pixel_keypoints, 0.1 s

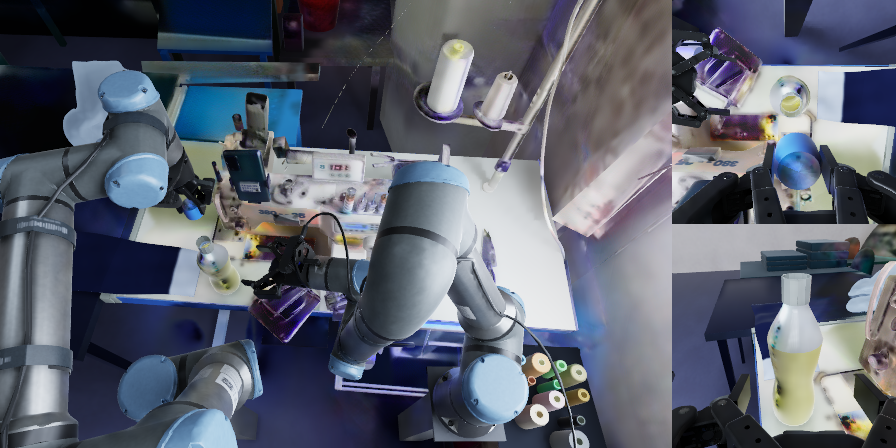R -205 97 970, -92 -6 39, 26 -83 49, 88. L -301 -34 846, -1 51 86, -100 -5 2, 41. Camera 1065, 1 -51 -86

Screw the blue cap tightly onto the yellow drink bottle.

R454566504 L337426505351479503361478506
